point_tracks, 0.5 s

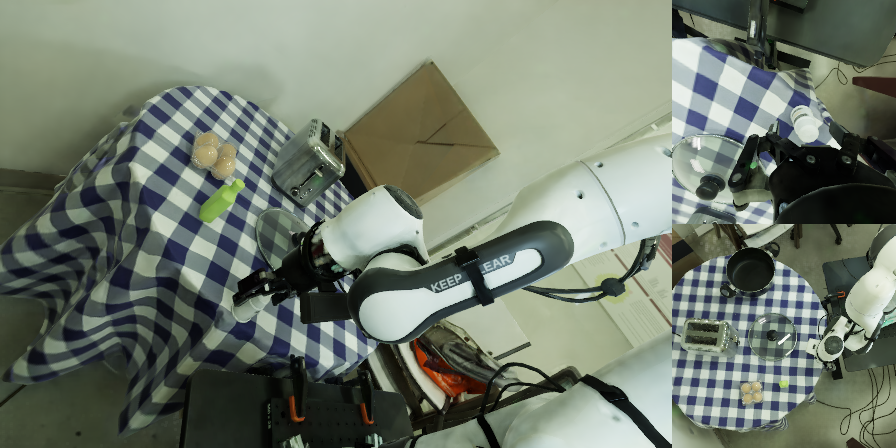R -152 145 612, -73 53 43, -59 -18 -79, 86. Camera 493, 73 -53 -43
0: (298.6, 272.0, 0.560)
1: (275.5, 301.6, 0.653)
2: (230.5, 302.1, 0.570)

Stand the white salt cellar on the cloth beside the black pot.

0: (294.8, 273.0, 0.562)
1: (259.0, 302.9, 0.628)
2: (243.8, 303.1, 0.600)
